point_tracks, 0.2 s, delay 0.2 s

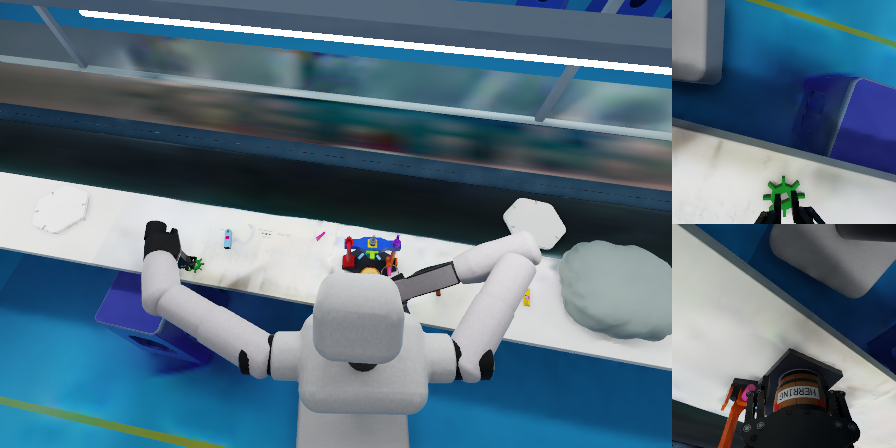R 163 249 1259, -7 23 97, -90 40 -16, 60. L -547 162 1336, 3 48 88, -99 11 -3, 12. Camera 1297, -2 -47 -88
0: (389.7, 293.2, 1.143)
1: (392.2, 289.9, 1.266)
2: (372.2, 299.6, 1.253)
10: (176.0, 254.6, 1.231)
11: (185.2, 267.9, 1.336)
12: (193.8, 267.0, 1.337)

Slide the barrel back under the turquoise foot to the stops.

0: (388.4, 295.5, 1.145)
1: (388.7, 290.6, 1.270)
2: (369.4, 301.6, 1.253)
10: (175.9, 254.6, 1.231)
11: (185.3, 267.9, 1.336)
12: (193.7, 267.0, 1.337)
